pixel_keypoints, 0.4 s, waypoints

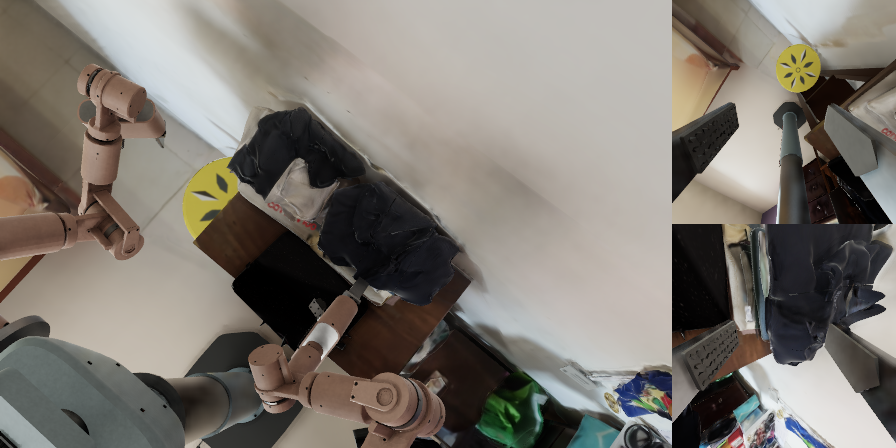R 33 155 1371, 41 -44 80, 44 -67 -60, 82. L -437 -186 1457, -2 21 98, 100 -2 3, 82. Camera 1608, 0 -22 -98

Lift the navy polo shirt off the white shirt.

R500662500515634499535591499 L291347500
